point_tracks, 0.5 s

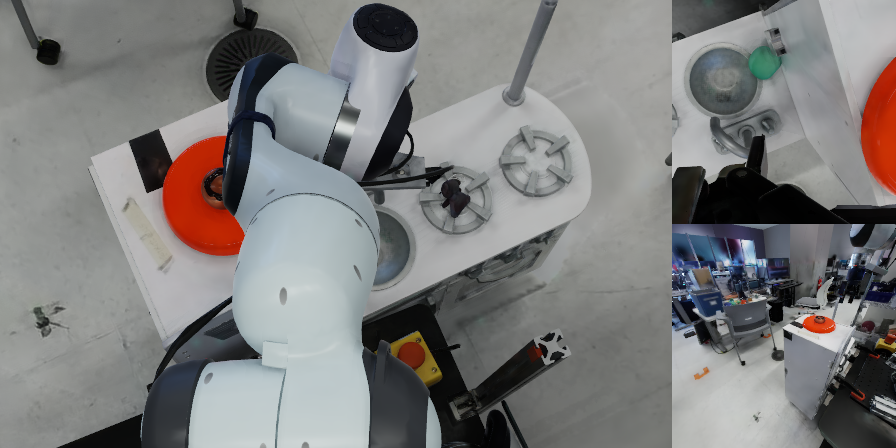R -8 -66 1291, -17 40 90, -98 6 -21, 88. Camera 1308, 0 -32 -95
0: (346.7, 131.0, 1.183)
1: (369.4, 172.5, 1.303)
2: (290.4, 176.2, 1.280)

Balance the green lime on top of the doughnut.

0: (390.8, 140.0, 1.239)
1: (398.5, 191.9, 1.353)
2: (324.6, 176.7, 1.329)
